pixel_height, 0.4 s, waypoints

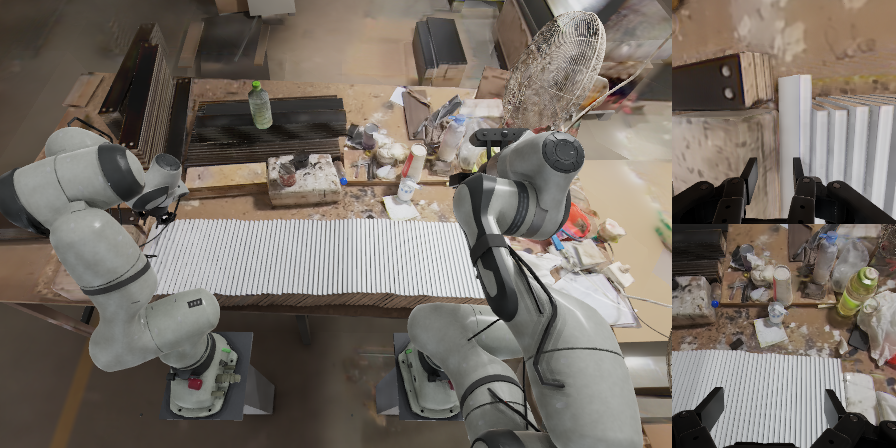R 356 717 542, 0 87 49, 100 0 1, 88. L -632 1092 639, -48 88 -6, 88 48 -6, 36. Camera 1255, 2 86 51, 100 -2 0

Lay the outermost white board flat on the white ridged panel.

L153219160500500502501
